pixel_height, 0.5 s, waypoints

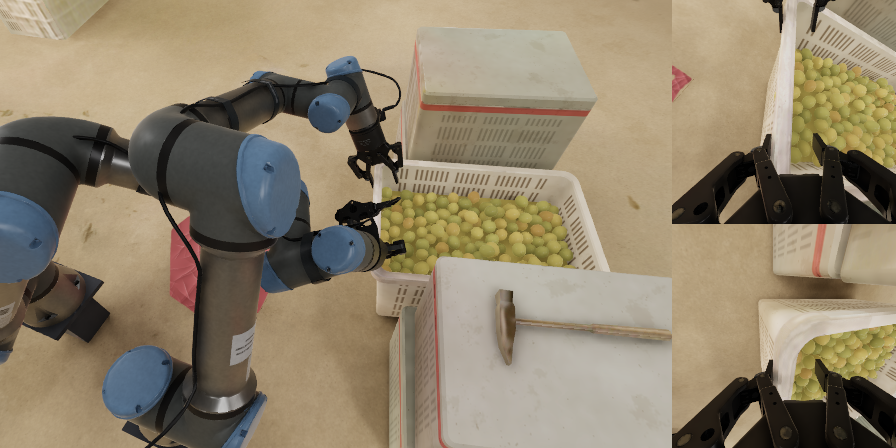R 129 794 689, 37 88 -30, 92 -39 0, 56. L 106 786 470, 34 81 47, 92 -38 0, 56. Camera 1073, 0 82 57, 100 0 0

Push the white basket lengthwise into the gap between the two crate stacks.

R384181282500500500504 L379253287500500500503
